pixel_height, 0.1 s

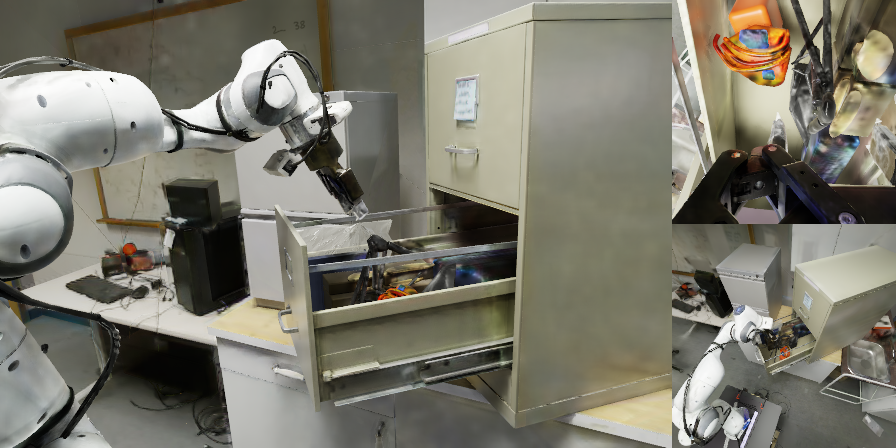R 27 189 835, 45 89 11, -35 5 94, 60. Camera 627, -2 25 97, 100 6 0

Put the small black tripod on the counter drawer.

R361218421505504506499
